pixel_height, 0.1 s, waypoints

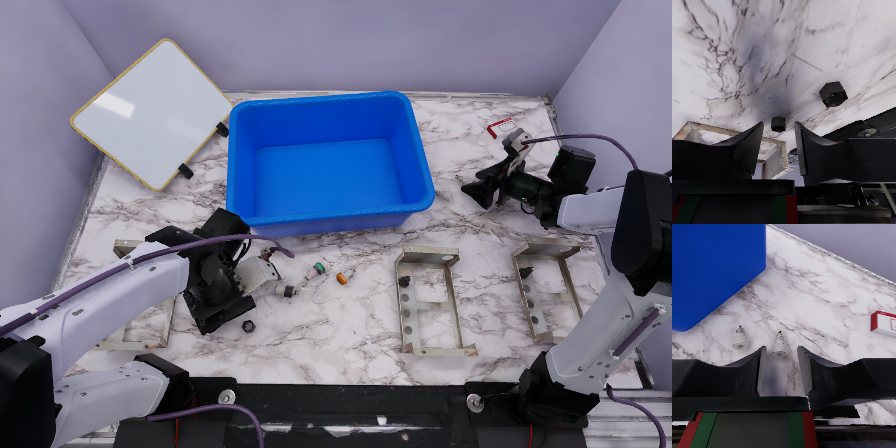R 323 688 476, -66 32 67, 71 1 70, 52. L -234 698 172, -2 100 -1, 53 0 -85, 51. Camera 715, 1 89 47, 100 -1 0

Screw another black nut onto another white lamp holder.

R475181025500499500499 L210314017499501500501
